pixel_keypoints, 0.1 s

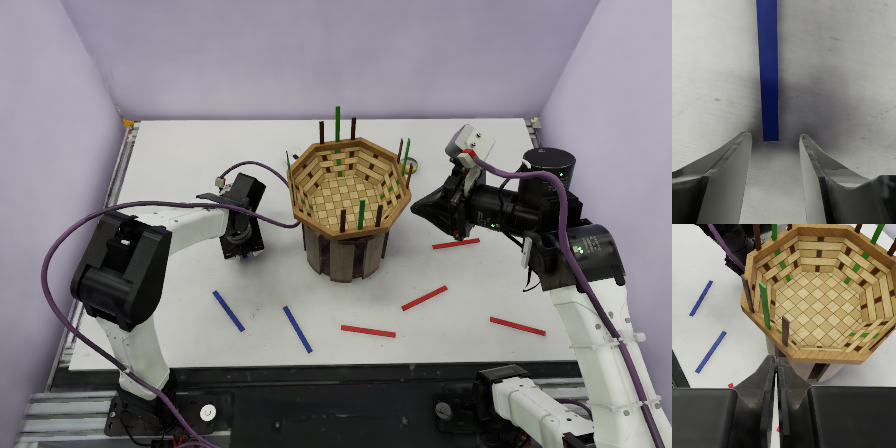R 126 -28 693, -82 -27 51, 53 -71 47, 0. L -209 63 1043, -13 17 98, 96 -24 17, 33. Camera 927, 1 -55 -84

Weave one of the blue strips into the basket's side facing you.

R660504500 L406535507419541506400549507
